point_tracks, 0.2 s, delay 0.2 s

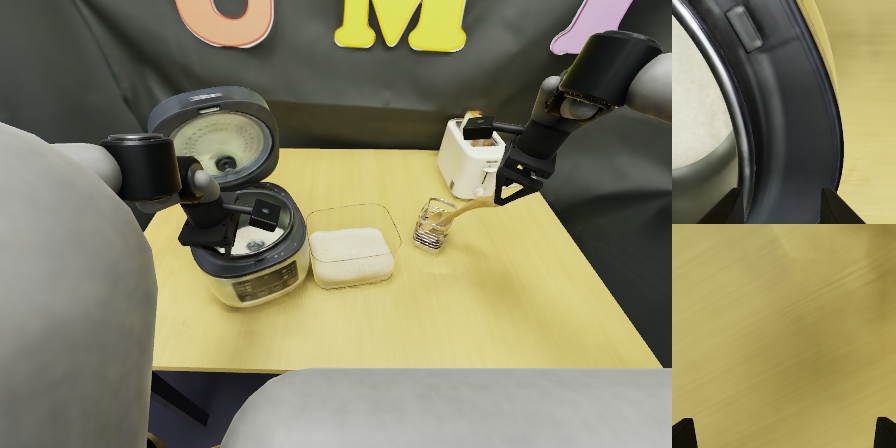R 299 -61 534, -9 64 77, 50 -64 59, 57. L -195 44 533, 1 65 76, -3 76 -65, 25. Base. Camera 623, 0 -69 -72
0: (546.8, 131.0, 0.442)
1: (500.4, 202.7, 0.512)
2: (507.6, 178.1, 0.557)
10: (202.3, 201.1, 0.441)
11: (222.8, 259.3, 0.518)
12: (229.4, 238.7, 0.547)
base: (0.000, 0.000, 0.000)

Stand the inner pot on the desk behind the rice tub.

0: (546.7, 130.9, 0.442)
1: (500.4, 202.8, 0.511)
2: (507.6, 177.9, 0.557)
10: (206.4, 203.8, 0.459)
11: (225.6, 258.4, 0.538)
12: (232.1, 237.8, 0.567)
